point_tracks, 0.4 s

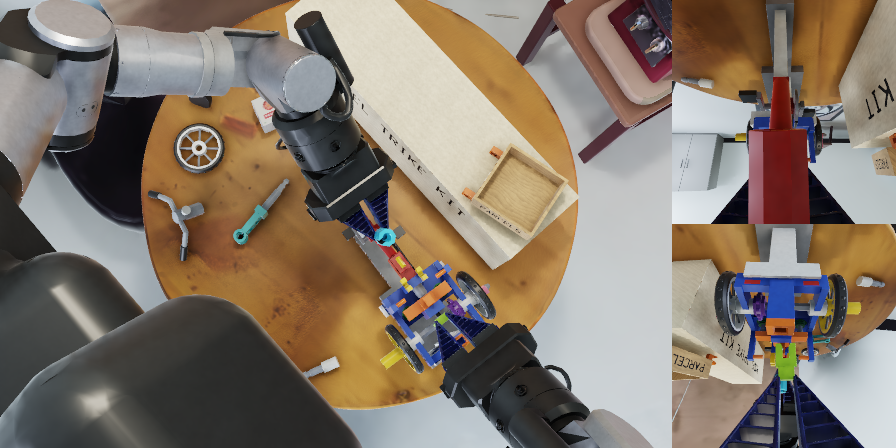R 140 127 1099, -37 -39 84, -78 62 -5, 15. L 57 11 1159, 40 65 65, 80 -59 9, 13. Camera 1312, 0 -16 -99
0: (495.9, 374.9, 0.998)
1: (457.1, 315.1, 1.100)
2: (435.6, 332.4, 1.098)
10: (343.6, 170.6, 1.081)
11: (388.6, 225.0, 1.160)
12: (369.0, 239.5, 1.157)

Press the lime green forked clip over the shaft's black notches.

0: (497.7, 368.3, 1.005)
1: (453.7, 313.6, 1.107)
2: (441.3, 323.0, 1.105)
10: (343.6, 170.7, 1.080)
11: (384.7, 227.8, 1.160)
12: (372.8, 236.6, 1.158)
